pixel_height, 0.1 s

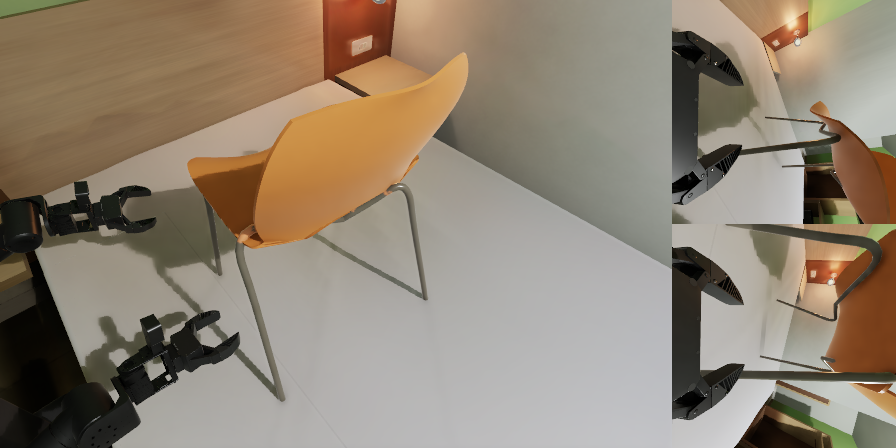R -246 828 438, 73 15 66, 68 -23 -70, 94. L -518 763 777, 89 20 42, 36 26 -89, 94. Camera 1042, 0 73 68, 100 0 0

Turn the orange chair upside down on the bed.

R242338179494501485500 L168202315530516509500
